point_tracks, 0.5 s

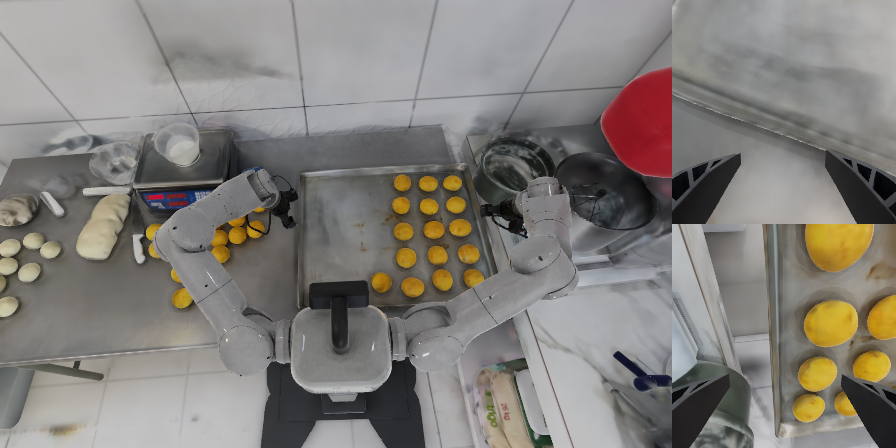R 547 -37 1226, -13 16 98, -99 -2 -13, 89. L -165 -29 1301, 30 31 90, 39 82 -42, 81. Camera 1200, -2 -49 -87
0: (515.3, 205.8, 1.109)
1: (508.3, 213.6, 1.233)
2: (478.9, 212.8, 1.219)
10: (276.5, 204.2, 1.193)
11: (295.9, 227.5, 1.280)
12: (286.7, 205.1, 1.322)

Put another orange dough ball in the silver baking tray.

0: (515.3, 205.9, 1.109)
1: (508.3, 213.7, 1.233)
2: (478.9, 212.8, 1.219)
10: (235.5, 211.1, 1.201)
11: (257.8, 233.8, 1.288)
12: (247.0, 213.1, 1.332)
